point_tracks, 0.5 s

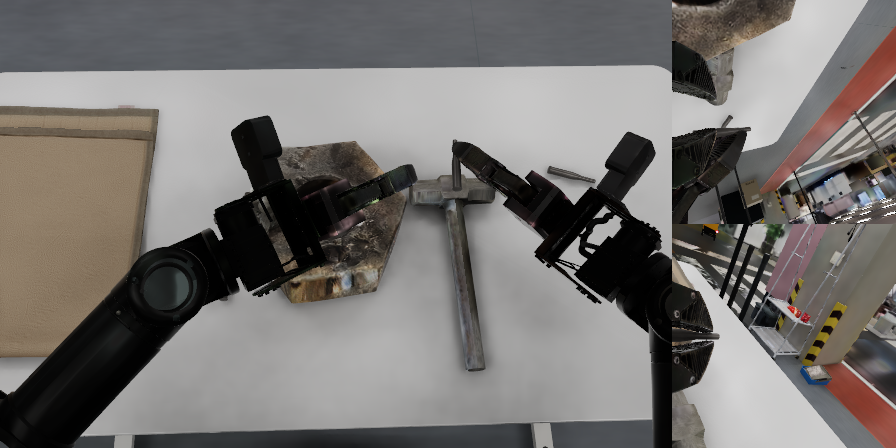R 170 -98 840, -55 -55 62, 56 31 77, 9. L 85 -61 804, 70 -34 63, 59 -23 -78, 28. Camera 864, 2 -42 -91
0: (527.1, 198.4, 0.765)
1: (456.8, 147.6, 0.829)
2: (465.3, 155.9, 0.851)
10: (337.1, 207.4, 0.729)
11: (414.1, 172.0, 0.786)
12: (389.6, 182.4, 0.823)

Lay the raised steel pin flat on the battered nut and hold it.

0: (505.0, 177.9, 0.744)
1: (444.4, 122.4, 0.813)
2: (449.0, 131.2, 0.828)
10: (351.7, 184.0, 0.724)
11: (432.5, 146.1, 0.770)
12: (410.1, 160.2, 0.810)
